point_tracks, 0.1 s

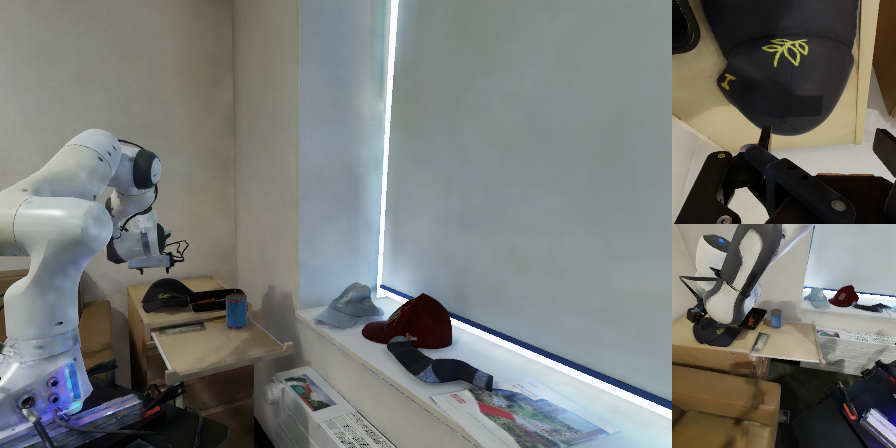R -716 193 1582, -18 71 68, -96 2 -27, 85. Camera 516, 2 -99 -11
0: (151.2, 252.6, 1.501)
1: (169.6, 272.0, 1.597)
2: (140.8, 273.3, 1.568)

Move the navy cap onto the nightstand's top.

0: (151.3, 249.8, 1.492)
1: (169.8, 269.5, 1.588)
2: (140.8, 270.7, 1.560)
